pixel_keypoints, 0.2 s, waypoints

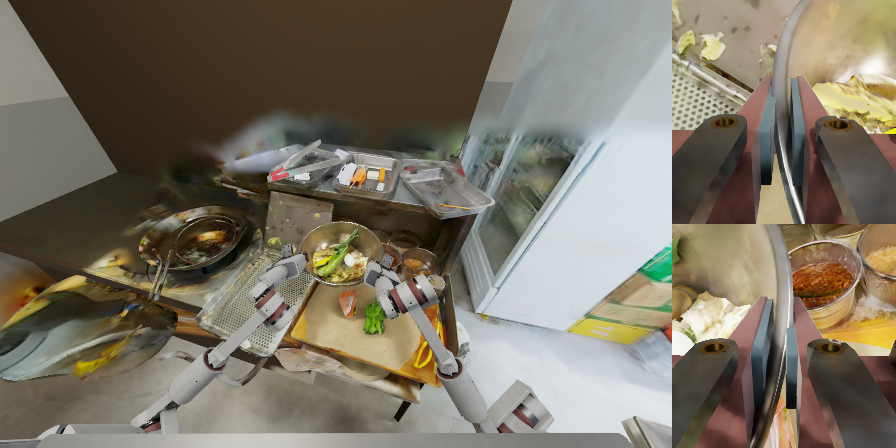R 135 127 733, 12 -7 99, 90 44 -8, 6. L -112 103 759, 12 -9 99, 95 -28 -14, 6. Base. Head 0 38. Camera 787, 0 -78 -62

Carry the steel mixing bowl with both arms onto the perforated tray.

R540575509536557507540561508 L452564498465548500461550498 B500500500 E500499
